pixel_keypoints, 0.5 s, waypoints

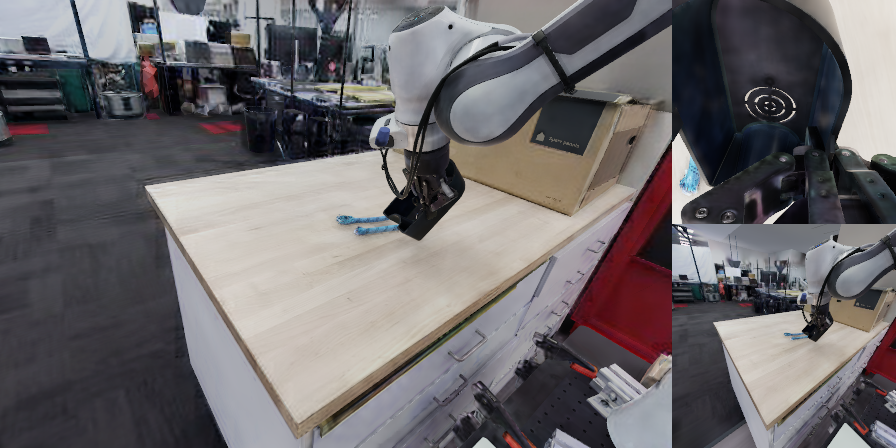R 188 -25 650, 25 69 68, 45 54 -71, 4. Camera 397, 9 -87 -48

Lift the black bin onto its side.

R531485345559528377565535382
